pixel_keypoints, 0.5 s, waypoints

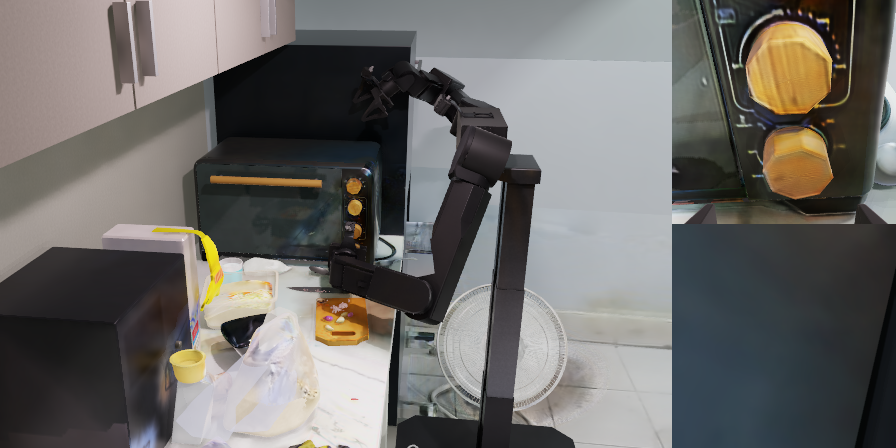R 76 -357 2076, -77 56 30, -23 -68 70, 99. L 41 77 1945, 12 -21 97, 99 12 -10, 53. Camera 839, 0 -94 -34

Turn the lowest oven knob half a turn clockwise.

L509565505527539502503557507
